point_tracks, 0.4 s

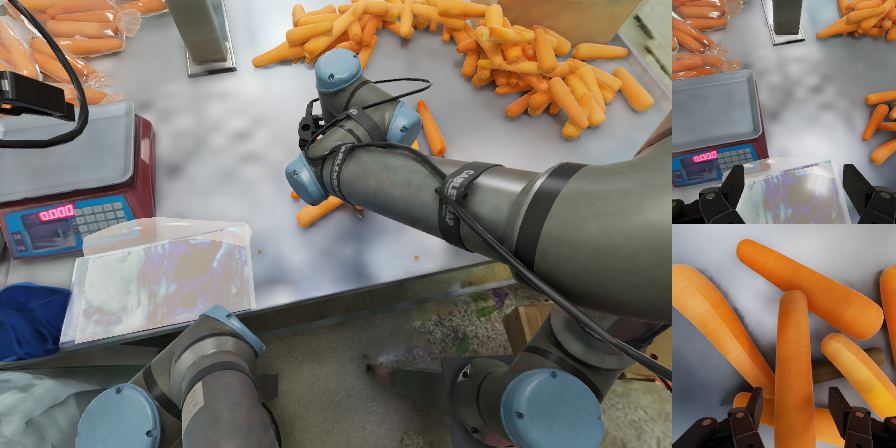R 31 -122 802, 8 39 92, 7 -92 39, 63. L -373 -136 406, -2 -9 100, 100 -2 2, 87. Camera 752, 0 -39 -92
0: (346.2, 143.9, 0.692)
1: (347.6, 188.9, 0.787)
2: (349.5, 159.8, 0.818)
10: (-87.2, 80.2, 0.286)
11: (79.1, 113.3, 0.407)
12: (-9.2, 114.6, 0.405)

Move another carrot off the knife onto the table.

0: (346.6, 147.2, 0.703)
1: (348.5, 184.2, 0.805)
2: (349.3, 169.4, 0.822)
